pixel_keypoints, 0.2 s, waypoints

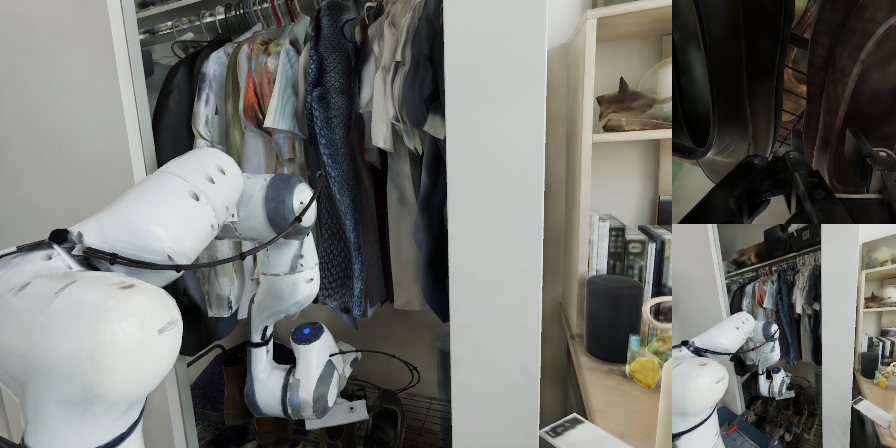R 28 486 1003, 24 78 58, -97 23 9, 38. Camera 481, -7 -98 -17

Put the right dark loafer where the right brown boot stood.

R500748503521785501501790501
